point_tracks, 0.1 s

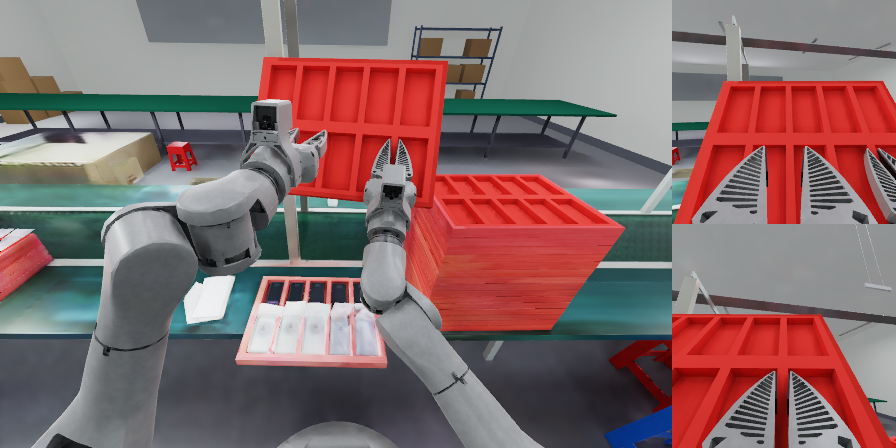R 132 -175 616, 17 -83 52, 98 11 -15, 15. L -54 -181 556, 19 -54 82, 98 12 -15, 47. Base. Camera 806, 1 -83 -56
0: (390.4, 187.1, 0.553)
1: (386.2, 146.3, 0.618)
2: (401.7, 147.3, 0.613)
10: (290.1, 155.3, 0.458)
11: (325.5, 136.8, 0.551)
12: (293.8, 134.5, 0.561)
base: (0.000, 0.000, 0.000)

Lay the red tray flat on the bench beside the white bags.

0: (384.1, 196.1, 0.554)
1: (383.8, 154.0, 0.617)
2: (392.7, 154.6, 0.614)
10: (290.1, 155.4, 0.458)
11: (325.8, 136.8, 0.550)
12: (293.7, 134.5, 0.561)
